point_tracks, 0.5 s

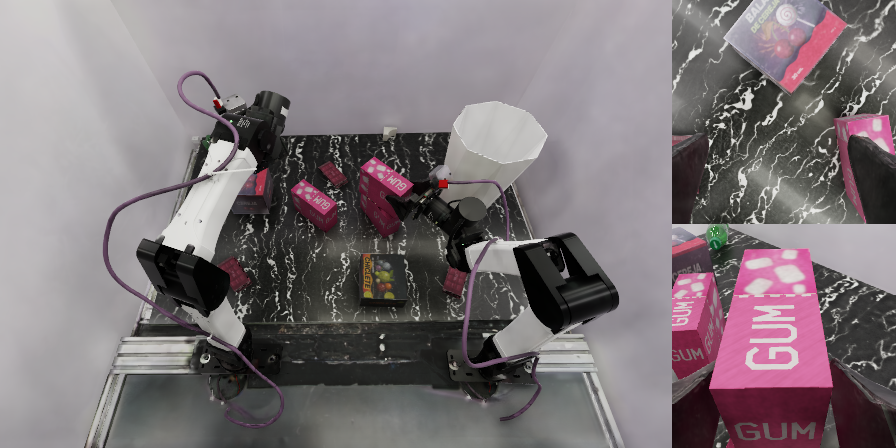R 164 -89 817, -69 -66 30, 72 -59 36, 65. L -202 -144 750, -47 -16 87, 79 -53 33, 92. Camera 850, -2 -51 -86
0: (434.9, 219.9, 0.781)
1: (388.1, 199.0, 0.802)
2: (409.1, 181.0, 0.833)
10: (265.3, 163.2, 0.646)
11: (271.7, 153.2, 0.768)
12: (230.8, 174.8, 0.732)

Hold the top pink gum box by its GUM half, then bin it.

0: (435.7, 217.7, 0.773)
1: (394.9, 191.0, 0.802)
2: (403.2, 183.8, 0.813)
10: (265.3, 163.0, 0.646)
11: (271.9, 153.1, 0.769)
12: (230.8, 174.7, 0.732)
